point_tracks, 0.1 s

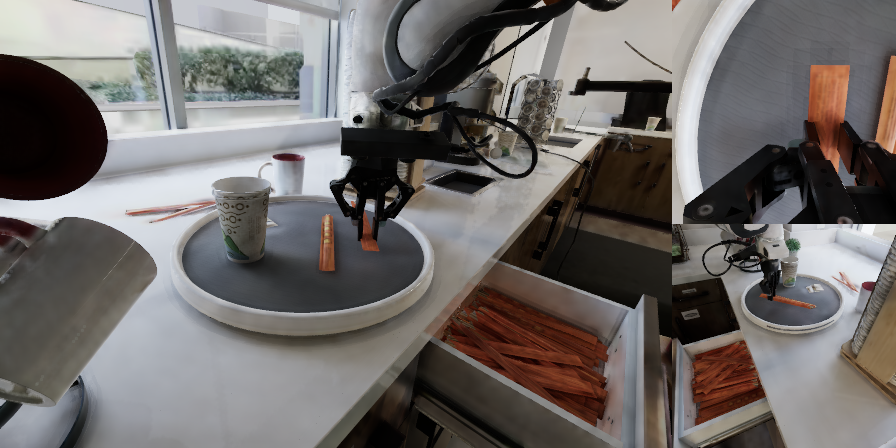R 52 15 541, -5 92 40, -100 -3 -5, 21. Camera 498, 4 -91 -40
0: (373.9, 161.2, 0.493)
1: (379.5, 233.1, 0.542)
2: (354.9, 232.5, 0.540)

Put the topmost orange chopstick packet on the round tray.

0: (366.4, 171.1, 0.497)
1: (366.6, 241.6, 0.545)
2: (354.7, 241.3, 0.544)
